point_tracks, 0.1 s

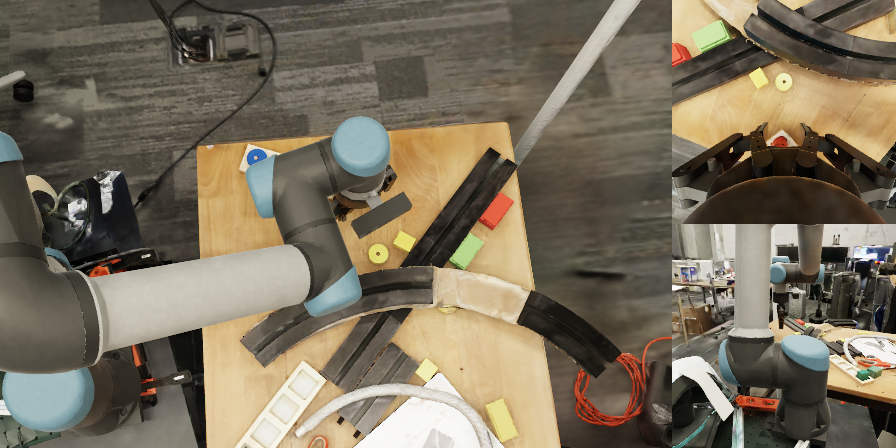R 35 -31 1138, 0 25 97, -86 50 -12, 50. Camera 1181, 0 -25 -97
0: (358.3, 184.3, 1.022)
1: (373.7, 195.7, 1.142)
2: (338.7, 215.9, 1.134)

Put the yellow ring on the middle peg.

0: (372.1, 209.2, 1.034)
1: (387.9, 223.9, 1.152)
2: (348.3, 232.1, 1.148)
